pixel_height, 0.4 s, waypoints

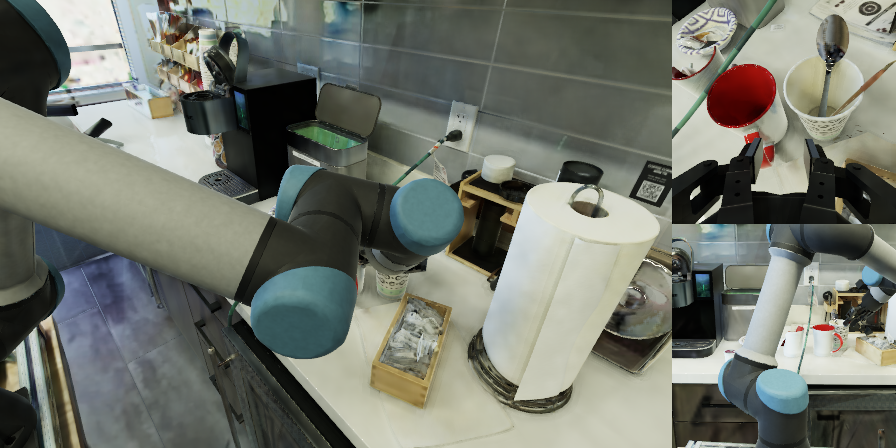R 75 416 506, -7 76 65, 98 18 -10, 36. Camera 555, 0 55 84, 100 -1 0

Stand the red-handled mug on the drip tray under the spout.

R358273127522470480501
